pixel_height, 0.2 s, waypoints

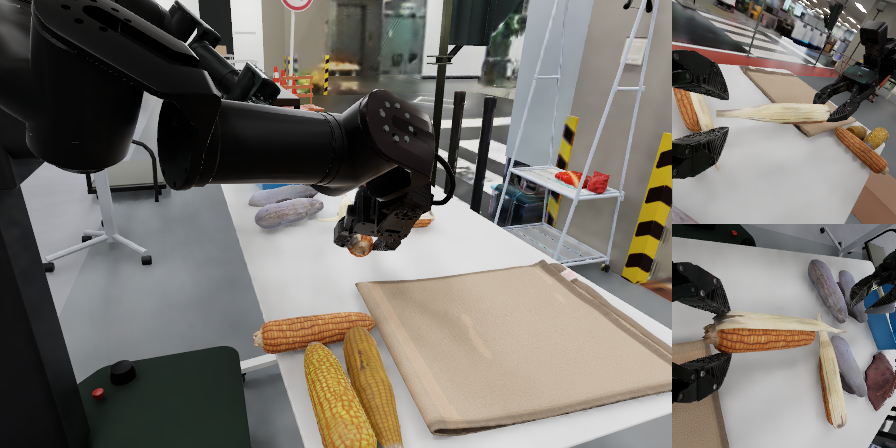R 43 342 696, -17 70 69, 98 17 7, 43. L -25 301 957, 61 44 -66, -62 78 -5, 33. Camera 426, 0 40 92, 100 0 0

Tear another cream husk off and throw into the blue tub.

R361245087501499500490 L324178126500500500499
